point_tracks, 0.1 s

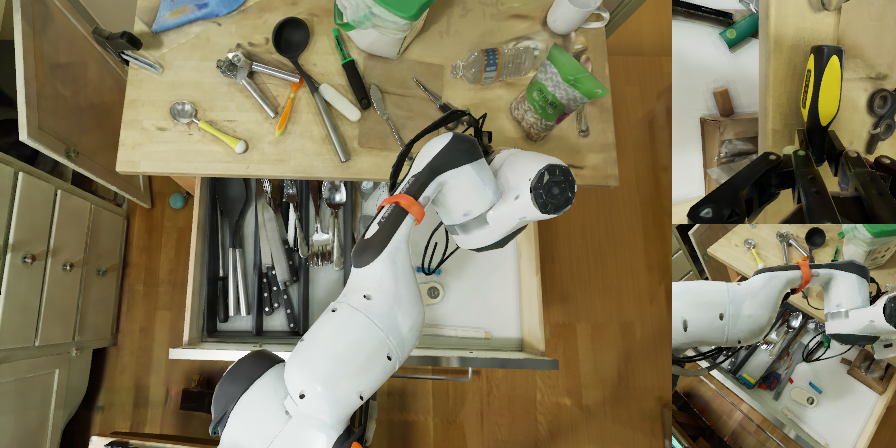R 267 -126 927, -5 -23 97, 3 -97 -23, 21. Camera 1127, 0 -19 -98
0: (488.8, 169.1, 0.811)
1: (465.5, 172.3, 0.932)
2: (467.5, 152.3, 0.923)

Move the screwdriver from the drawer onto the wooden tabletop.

0: (488.8, 166.6, 0.812)
1: (466.3, 163.7, 0.931)
2: (467.2, 153.7, 0.925)
